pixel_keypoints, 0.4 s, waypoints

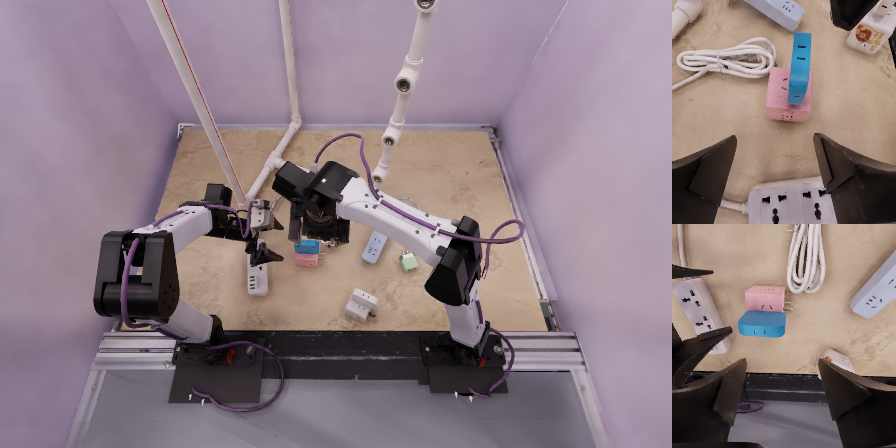R -43 37 768, -7 22 97, 100 6 6, 81. L -149 49 861, 90 17 39, 4 88 -48, 87. Camera 855, 0 -48 -88

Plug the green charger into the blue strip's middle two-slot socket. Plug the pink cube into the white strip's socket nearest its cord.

R515517484487521485526520492 L407514507448562501455503505
